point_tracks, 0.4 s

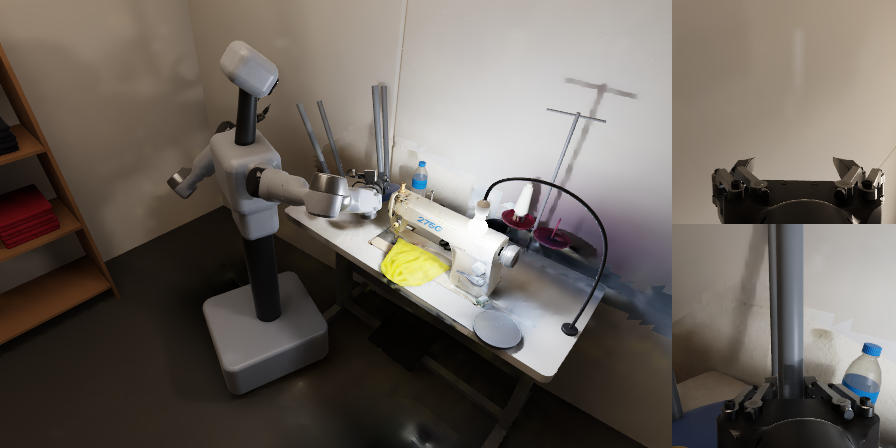R 190 -197 1654, 28 -40 87, 95 2 -30, 24. L -352 -612 2010, 66 -74 -11, -37 -20 -91, 87. Camera 1834, 0 -79 -61
0: (376.9, 185.1, 1.549)
1: (377.3, 175.8, 1.661)
2: (387.9, 175.6, 1.647)
10: (249.6, 119.5, 2.023)
11: (259.2, 95.6, 1.961)
12: (270.6, 105.9, 2.059)

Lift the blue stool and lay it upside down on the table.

0: (370.2, 191.3, 1.555)
1: (374.0, 182.3, 1.664)
2: (378.8, 182.5, 1.658)
10: (249.6, 119.4, 2.023)
11: (259.2, 95.5, 1.961)
12: (270.7, 105.9, 2.059)
